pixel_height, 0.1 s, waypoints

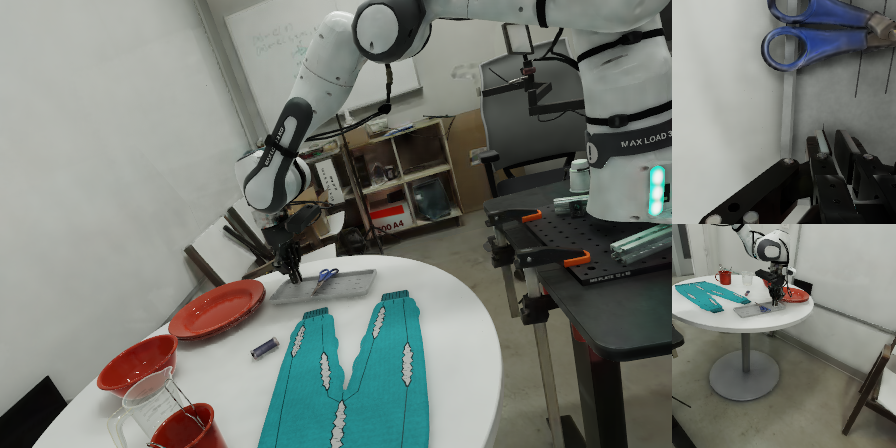R -240 410 939, 2 100 -2, -32 -1 -95, 12. Camera 439, -10 30 95, 95 30 0

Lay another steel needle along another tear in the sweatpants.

R295283017501499503501
